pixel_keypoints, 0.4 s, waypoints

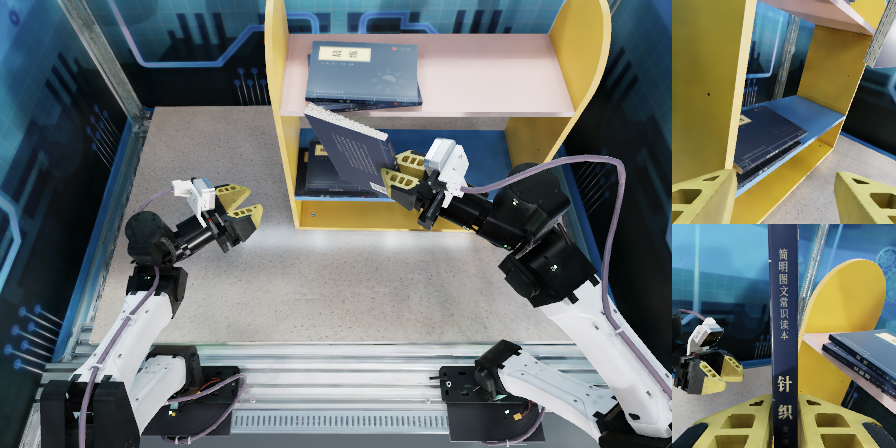R 77 -76 620, -85 -46 24, 51 -83 21, 9. L -156 -41 804, 83 -51 23, 53 59 -60, 50. Camera 945, -1 -50 -86

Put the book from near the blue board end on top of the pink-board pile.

R643476428563411459571393447 L358525550417476579393454571
